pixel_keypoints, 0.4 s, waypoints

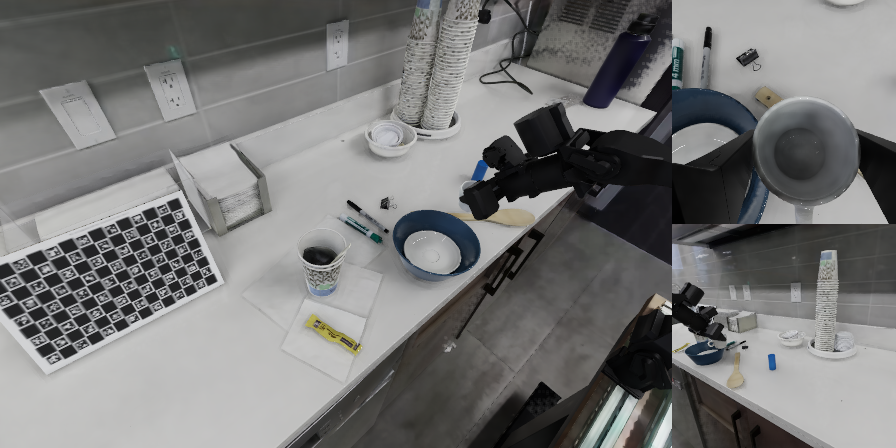R 286 -64 683, -41 11 90, 80 -44 42, 58. Camera 575, 2 -69 -73

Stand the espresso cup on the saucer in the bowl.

R659484460600509466611495448
